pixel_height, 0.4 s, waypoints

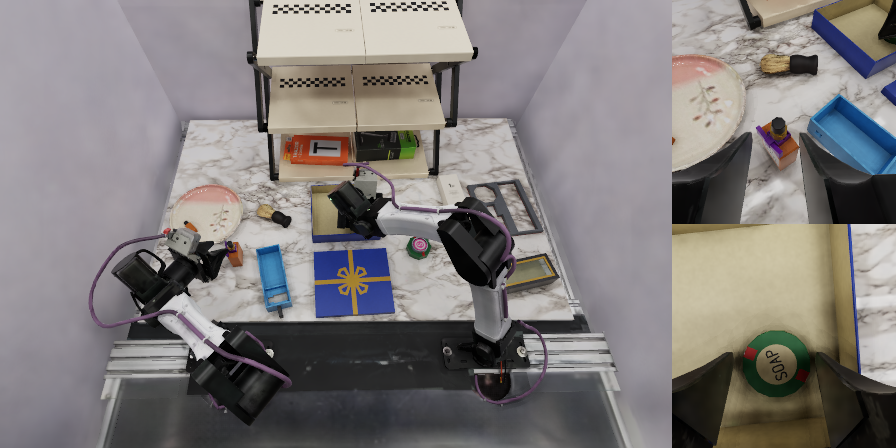R 64 904 550, 3 71 71, 100 0 -4, 65. L -289 797 403, 46 17 87, 89 -2 -46, 37. Camera 929, 0 86 51, 100 0 0

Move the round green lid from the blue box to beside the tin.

R359219023499499499501 L216248132500500500499
